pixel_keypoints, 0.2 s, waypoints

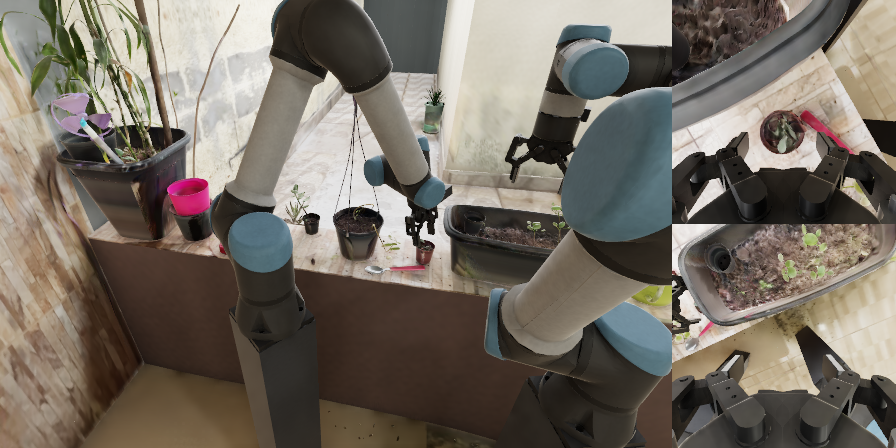R 433 -84 784, 0 85 53, 80 32 -51, 85. L 265 40 1094, 19 90 39, -67 41 -62, 75. Camera 712, 0 -84 -55

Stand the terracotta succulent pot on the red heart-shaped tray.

L585471505579536502596514507
